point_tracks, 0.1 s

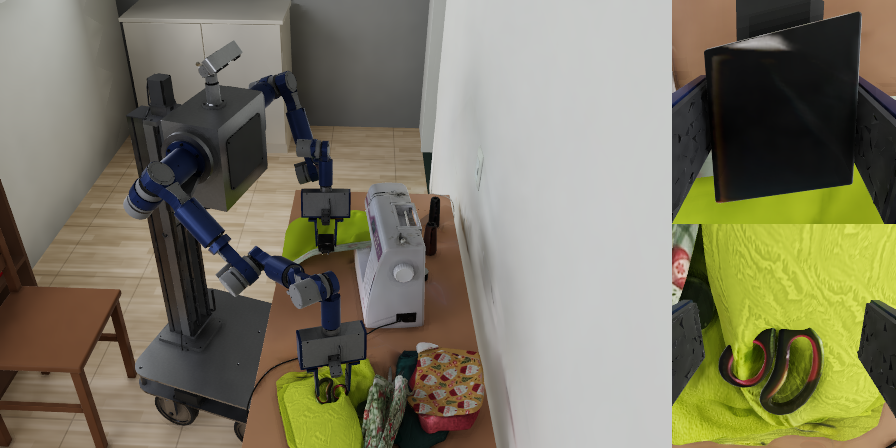R -8 387 1497, 1 86 51, -98 12 -18, 66. L -32 56 2015, 0 93 36, -100 0 0, 52. Camera 1309, 0 -83 -56
0: (331.7, 348.2, 1.436)
1: (350.2, 383.2, 1.505)
2: (314.8, 389.3, 1.490)
10: (325.9, 206.1, 1.972)
11: (314.9, 241.3, 2.015)
12: (337.3, 241.4, 2.015)

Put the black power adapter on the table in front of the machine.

0: (331.1, 348.6, 1.439)
1: (349.6, 383.7, 1.508)
2: (314.1, 389.9, 1.492)
10: (326.1, 214.6, 1.959)
11: (318.2, 249.8, 2.003)
12: (334.0, 249.9, 2.003)
